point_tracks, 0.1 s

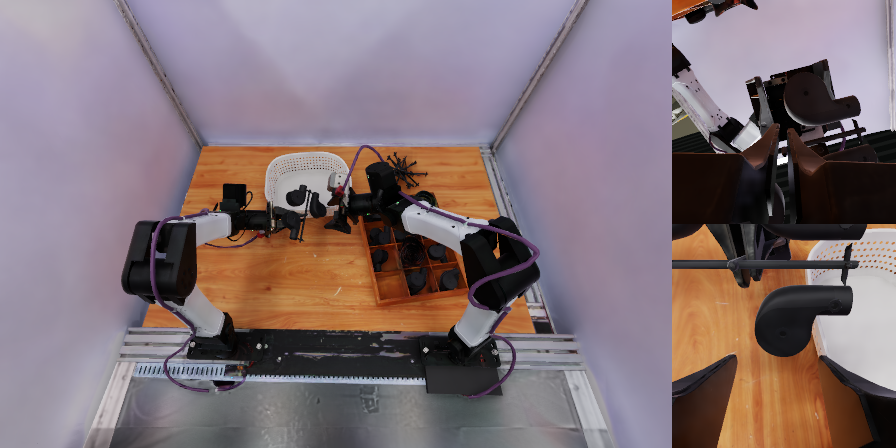R -20 -28 827, -92 7 39, 10 -91 39, 67. L -101 -17 817, 95 1 31, -6 -98 20, 3. Camera 853, -2 -51 -86
0: (369.9, 210.3, 0.781)
1: (327.3, 228.3, 0.810)
2: (330.5, 200.6, 0.845)
10: (255.1, 217.3, 0.780)
11: (299.6, 213.8, 0.819)
12: (299.9, 222.1, 0.815)

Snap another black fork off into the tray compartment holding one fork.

0: (363.6, 207.2, 0.774)
1: (320.5, 224.5, 0.804)
2: (324.6, 196.3, 0.837)
10: (255.1, 217.3, 0.780)
11: (299.6, 214.4, 0.819)
12: (299.9, 221.4, 0.815)
